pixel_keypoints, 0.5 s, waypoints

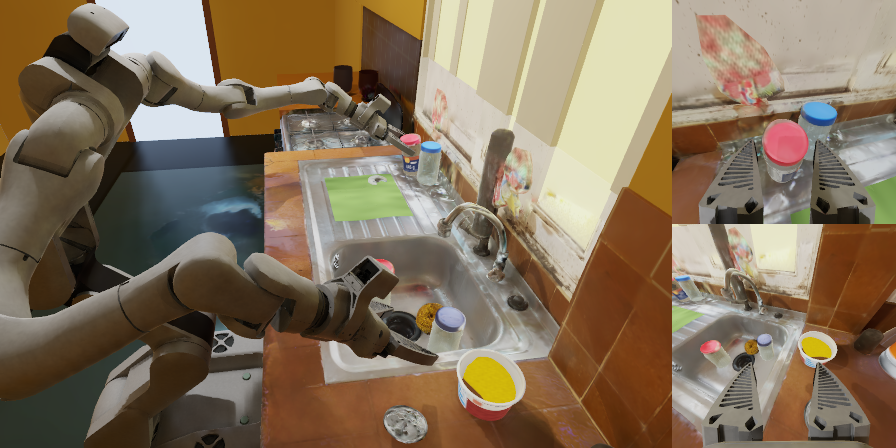R 127 192 709, 65 33 68, 50 49 -71, 110. L 268 -281 1461, 86 47 21, -10 55 -83, 103. Camera 858, 0 -83 -56

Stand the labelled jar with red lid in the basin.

R531647500549627503598706498 L547357499576393496574371502
